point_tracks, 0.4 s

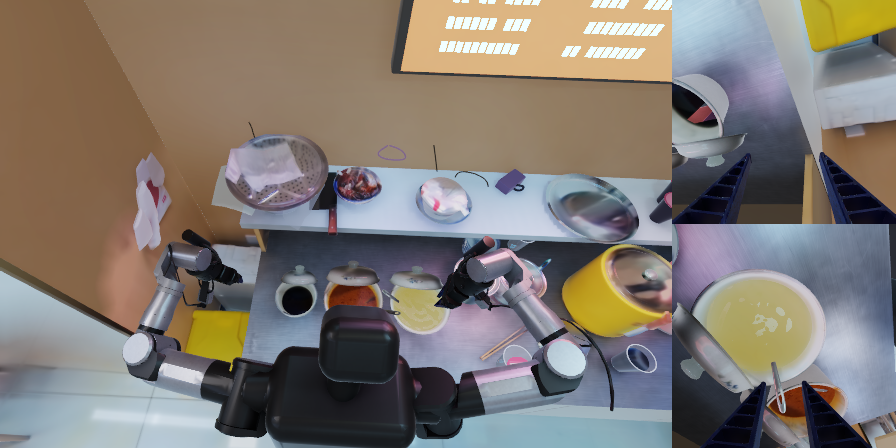R 339 254 1123, -20 55 81, -42 70 -57, 34. L -368 200 1220, 19 43 88, -92 -22 31, 63. Camera 1336, 1 -54 -84
0: (456.0, 286.4, 1.025)
1: (440.4, 294.1, 1.138)
2: (436.4, 307.6, 1.108)
10: (216.8, 269.0, 1.114)
11: (224.0, 276.5, 1.233)
12: (243.3, 282.7, 1.207)

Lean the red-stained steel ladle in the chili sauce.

0: (469.1, 286.4, 1.025)
1: (450.1, 293.6, 1.138)
2: (446.3, 307.0, 1.106)
10: (216.8, 269.1, 1.114)
11: (224.0, 276.5, 1.233)
12: (243.4, 282.8, 1.207)
